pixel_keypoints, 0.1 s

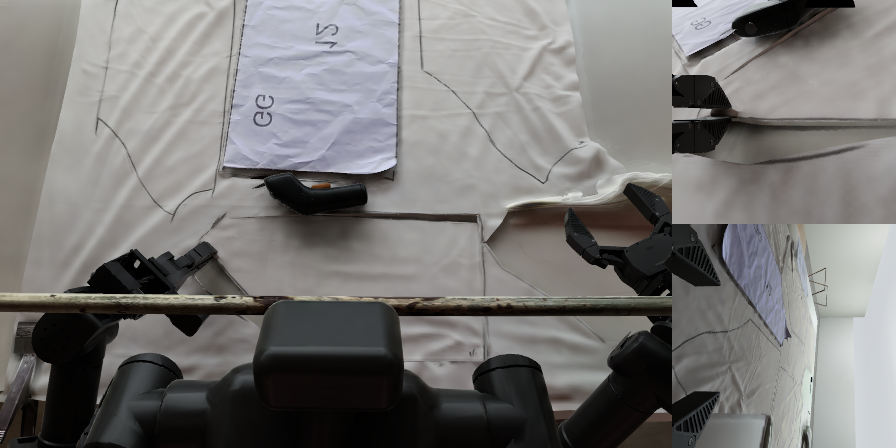R 433 -53 947, -37 -77 52, 92 -37 10, 108. L -254 57 1106, 32 -28 91, -60 68 42, 10. Camera 1096, 0 -32 -95

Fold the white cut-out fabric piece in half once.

L333589496368549490373538490
